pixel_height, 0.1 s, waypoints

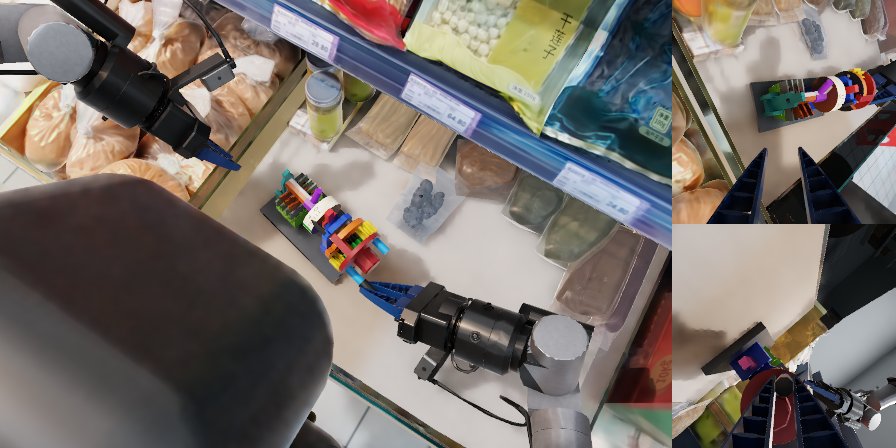R 54 801 173, -83 37 41, -55 -62 -55, 15. L -163 719 352, 60 79 -13, 49 -50 -72, 30. Camera 886, 0 94 33, 100 0 0

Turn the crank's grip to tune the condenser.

R370286109501500501485 L229161167500500500499
